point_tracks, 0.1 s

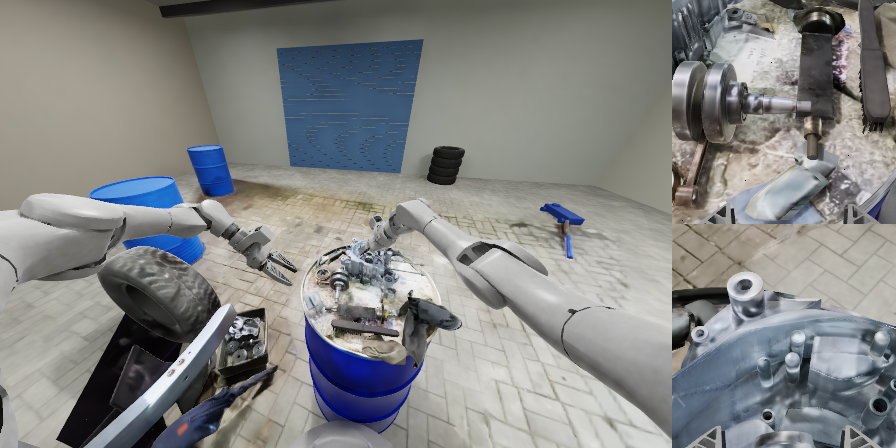R 149 131 930, -22 43 88, 93 -18 32, 57. L -163 189 705, 69 65 32, -9 51 -85, 55. Base. Camera 669, 0 -86 -51
0: (377.1, 242.5, 0.825)
1: (359.9, 253.1, 0.918)
2: (374.0, 249.4, 0.942)
10: (264.4, 256.3, 0.667)
11: (288.0, 283.9, 0.673)
12: (293.9, 268.7, 0.736)
base: (0.000, 0.000, 0.000)

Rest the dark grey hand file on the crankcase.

0: (376.8, 241.2, 0.822)
1: (359.5, 251.8, 0.915)
2: (373.8, 248.0, 0.940)
10: (264.5, 256.2, 0.667)
11: (287.9, 284.1, 0.672)
12: (294.0, 268.5, 0.737)
